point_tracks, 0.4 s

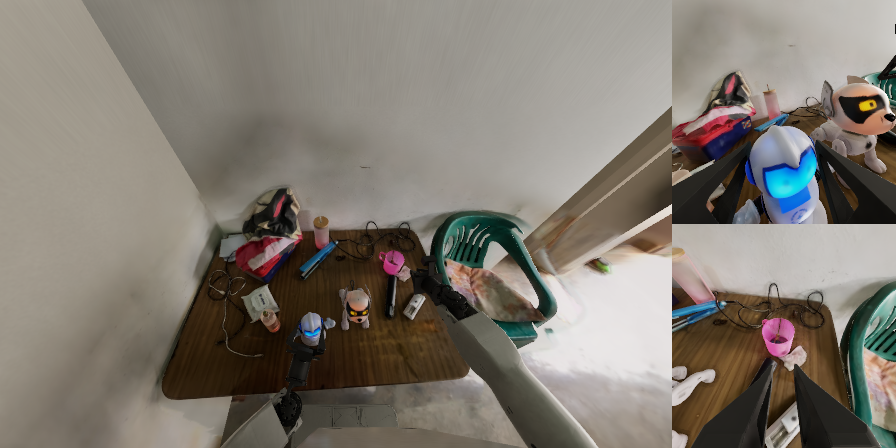R 307 187 772, -14 -24 96, 99 -12 12, 25. L -82 333 658, 21 -77 60, 96 27 1, 74. Base. Camera 865, 1 -69 -73
0: (434.0, 289.3, 0.657)
1: (409.5, 272.9, 0.769)
2: (420.4, 271.1, 0.774)
10: (299.5, 368.2, 0.586)
11: (324.9, 328.3, 0.658)
12: (297.5, 320.7, 0.657)
base: (0.000, 0.000, 0.000)

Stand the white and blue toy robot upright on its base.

0: (434.0, 289.3, 0.657)
1: (409.3, 272.9, 0.769)
2: (420.5, 271.1, 0.775)
10: (299.6, 367.9, 0.591)
11: (322.8, 327.8, 0.663)
12: (299.6, 321.3, 0.663)
